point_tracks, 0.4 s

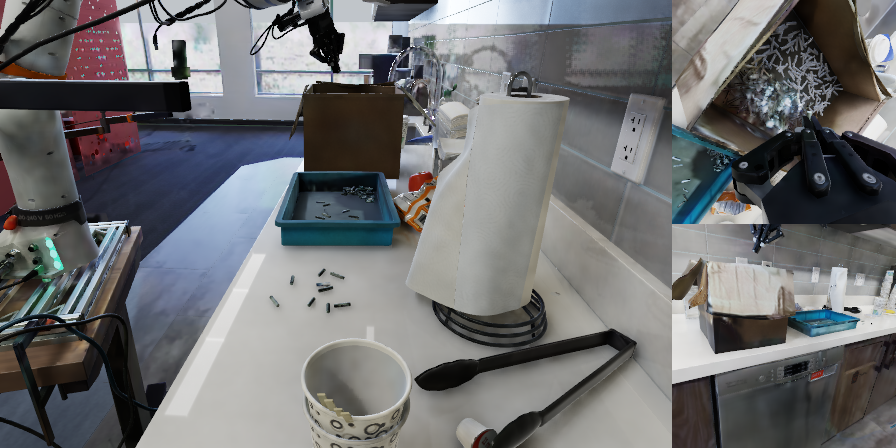R 0 -467 1248, 33 73 60, 68 -62 38, 5. Camera 380, 0 -92 -39
0: (321.9, 28.1, 1.177)
1: (333.0, 70.5, 1.244)
2: (338.7, 66.6, 1.253)

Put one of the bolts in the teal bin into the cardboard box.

0: (322.2, 27.7, 1.170)
1: (330.6, 72.2, 1.231)
2: (340.7, 65.2, 1.250)
